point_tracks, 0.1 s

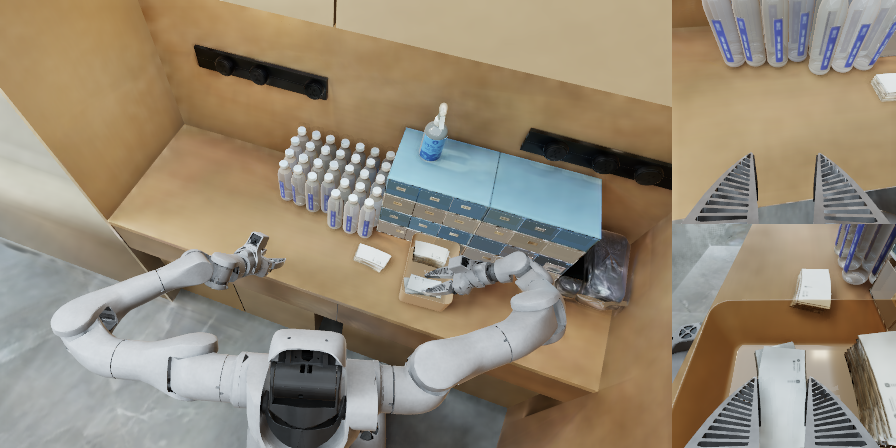R 318 207 1436, -65 25 72, 27 -80 53, 52. L -211 110 1395, 26 -2 97, 89 40 -23, 66. Camera 1351, 3 -54 -84
0: (457.6, 278.5, 1.350)
1: (426.1, 293.0, 1.417)
2: (429.4, 274.6, 1.455)
10: (257.7, 260.6, 1.280)
11: (284.5, 262.1, 1.386)
12: (262.6, 251.3, 1.405)

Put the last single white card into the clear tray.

0: (456.4, 278.6, 1.356)
1: (424.9, 292.5, 1.424)
2: (428.2, 274.7, 1.460)
10: (257.7, 260.6, 1.280)
11: (284.7, 262.1, 1.385)
12: (262.6, 251.3, 1.405)
